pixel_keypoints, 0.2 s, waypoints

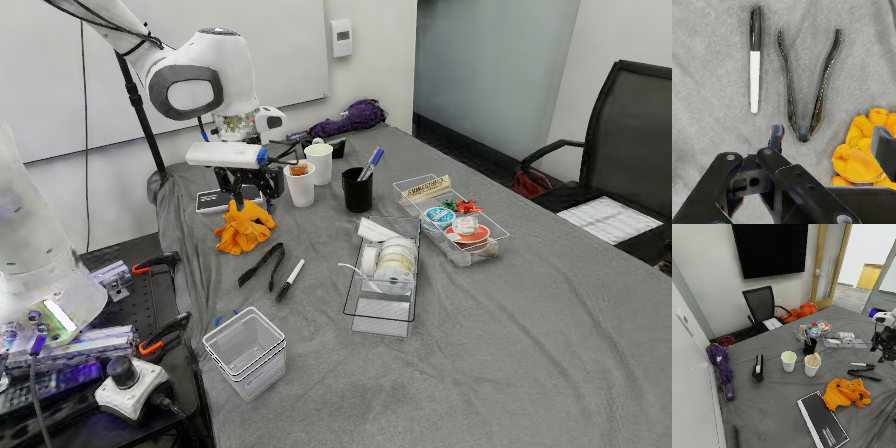R -168 -33 853, 7 82 56, -96 -10 27, 65. Camera 610, -7 -82 -56

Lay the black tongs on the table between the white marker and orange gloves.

done
